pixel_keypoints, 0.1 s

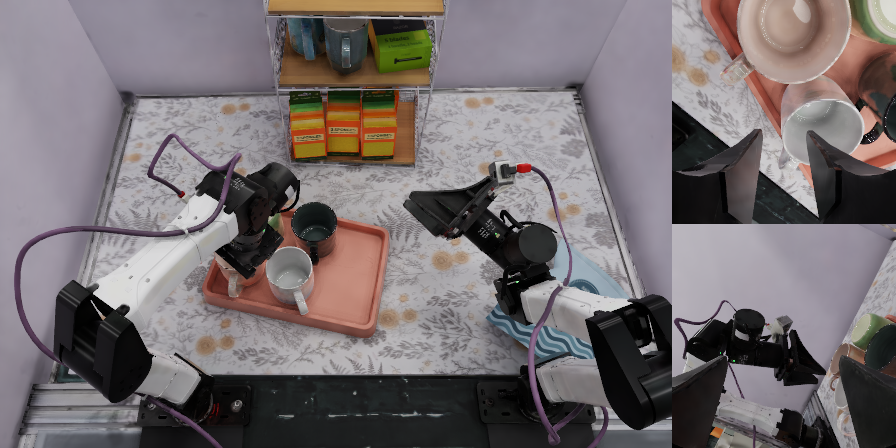R 131 -40 838, -74 -67 8, 2 9 100, 90. L -142 67 913, -23 28 93, 62 -70 36, 38. Camera 975, -3 -50 -86

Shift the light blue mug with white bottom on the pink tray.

R636537500585456500576469500 L433536490432543491410583485
